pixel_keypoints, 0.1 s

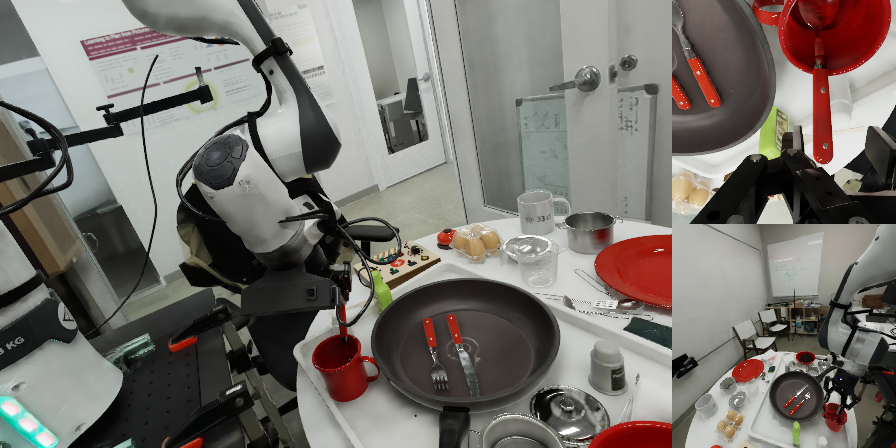R -11 132 648, 35 61 71, -93 16 32, 50. Camera 510, -28 -90 -35

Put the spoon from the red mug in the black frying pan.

R480586553524634541486640542
